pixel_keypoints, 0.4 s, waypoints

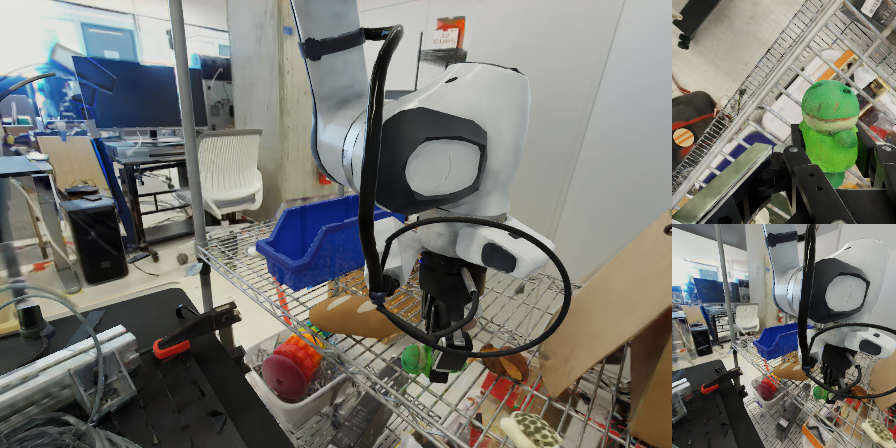R 130 179 428, -3 93 36, 9 -36 93, 38. Camera 352, 4 -94 -35

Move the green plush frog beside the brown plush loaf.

R617535444602674489600658408
